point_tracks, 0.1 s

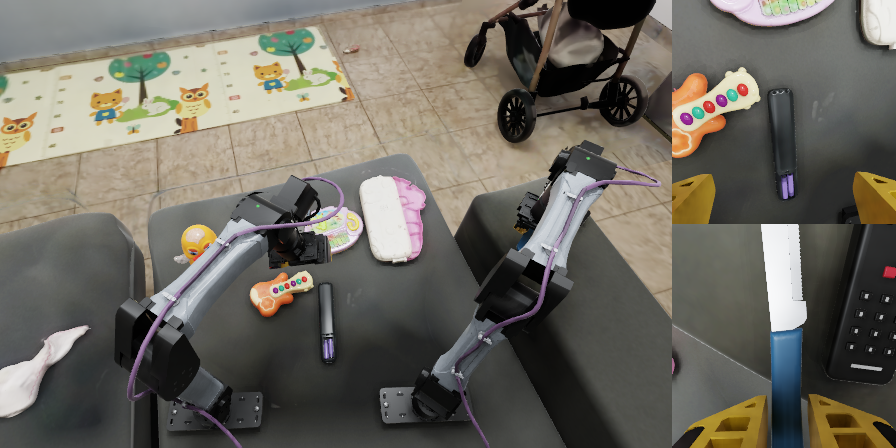R 432 18 839, 8 45 89, 81 49 -32, 17. L -68 76 828, 23 36 90, 97 -13 -19, 71. Camera 935, 1 -54 -84
0: (553.2, 205.5, 0.732)
1: (521.8, 228.0, 0.845)
2: (538.1, 236.2, 0.833)
10: (286.0, 240.8, 0.720)
11: (325.2, 256.2, 0.819)
12: (285.5, 260.8, 0.837)

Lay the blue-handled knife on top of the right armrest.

0: (574.0, 213.4, 0.709)
1: (541.5, 235.3, 0.821)
2: (550.6, 239.8, 0.815)
10: (293.3, 251.0, 0.745)
11: (325.2, 268.1, 0.849)
12: (285.9, 272.0, 0.857)
